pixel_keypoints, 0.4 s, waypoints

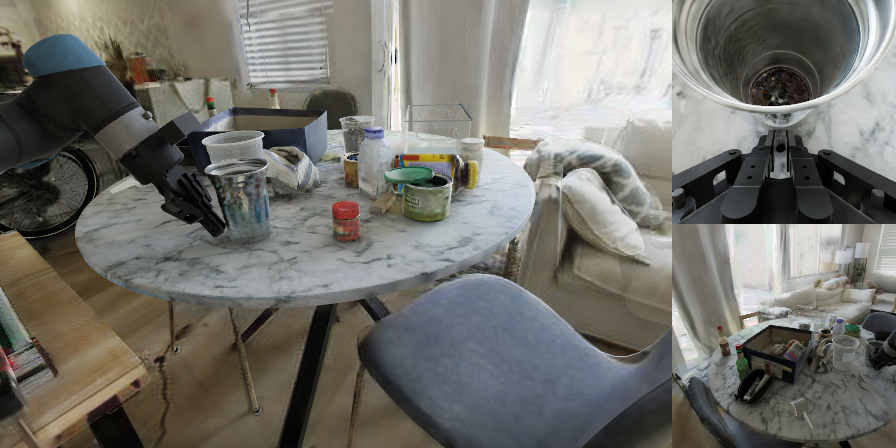R -204 -1 547, 52 73 44, 13 44 -89, 10. Camera 264, -6 -89 -45

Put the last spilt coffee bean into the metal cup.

R259304366329410375324416386
